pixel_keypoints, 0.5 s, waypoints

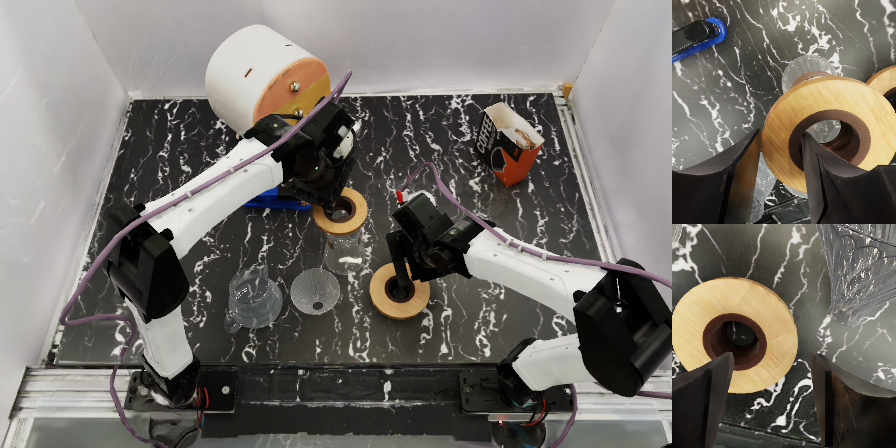R 163 91 969, -9 9 99, 96 -25 11, 63. L -22 -44 926, 23 12 97, 89 36 -26, 31. Camera 952, -4 -52 -85

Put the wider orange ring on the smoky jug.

R599586543564591539600576537 L475460537497481536488476527
